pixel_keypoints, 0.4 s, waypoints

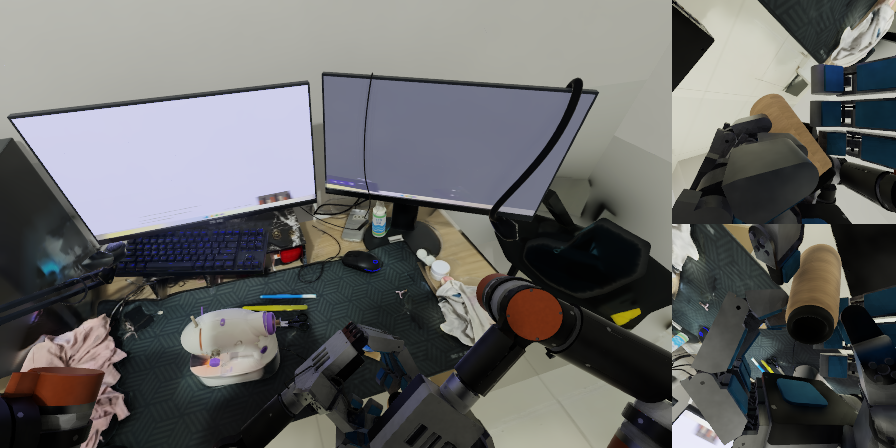R 106 320 546, -11 -7 99, 94 -32 9, 35, tips -99 -61 139, -103 -117 138, -67 -117 125, -48 -145 130. L 101 296 522, 72 69 2, 52 -56 65, 24, tips -100 65 136, -98 113 134, -62 112 121, -34 124 113. Base. Camera 743, -1 -75 -66

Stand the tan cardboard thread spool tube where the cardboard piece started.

R589860499549787500575771499t500501501i500500500m503505496r503505497 L509695499571740516552803477t496500500i496506503m490518512r491517513 B500500500
